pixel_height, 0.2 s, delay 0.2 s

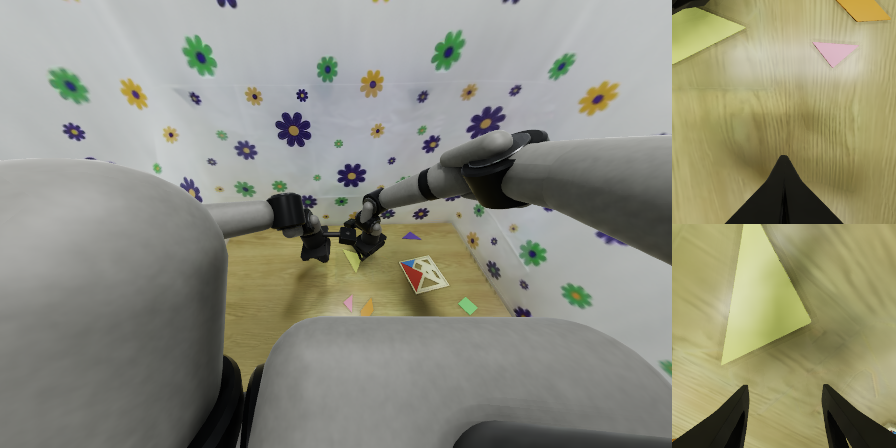R 110 568 389, -2 100 -3, 77 3 64, 45. L -34 473 307, 24 97 -3, -2 -2 -100, 0. Base. Camera 624, 0 72 69, 100 0 0

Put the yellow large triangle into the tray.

R367254056501501500501 L325260150500500500500
